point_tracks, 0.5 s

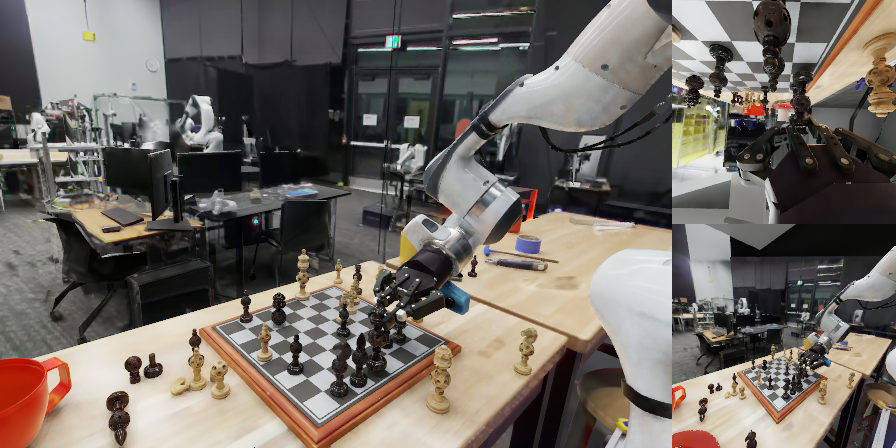R 76 155 608, -70 53 -47, 66 23 -72, 26. Camera 418, 5 -97 -25
0: (423.9, 274.2, 0.665)
1: (371.4, 311.8, 0.624)
2: (392.4, 323.3, 0.591)

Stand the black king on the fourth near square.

0: (424.1, 274.9, 0.664)
1: (377.9, 316.7, 0.615)
2: (387.0, 321.5, 0.600)
